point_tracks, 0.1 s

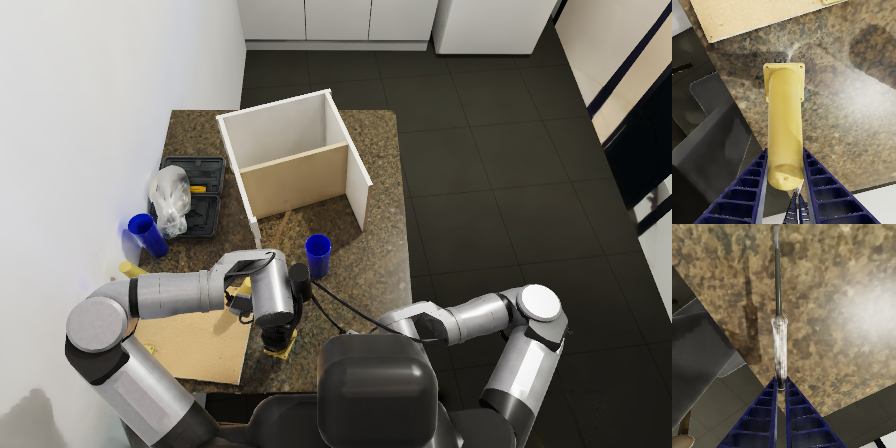R 103 350 1089, -14 44 89, 49 -75 45, 9. L -106 247 1013, -2 49 87, 33 -82 47, 32. Camera 1172, 2 -49 -87
0: (391.0, 361.4, 0.983)
1: (376.0, 375.3, 1.083)
2: (381.4, 364.4, 1.096)
10: (284.3, 317.8, 0.908)
11: (292.9, 323.7, 1.025)
12: (283.9, 345.6, 1.000)

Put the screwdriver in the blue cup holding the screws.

0: (391.3, 360.5, 0.981)
1: (377.0, 372.5, 1.083)
2: (380.7, 365.0, 1.092)
10: (284.4, 317.9, 0.908)
11: (291.9, 326.4, 1.022)
12: (285.0, 342.9, 1.003)
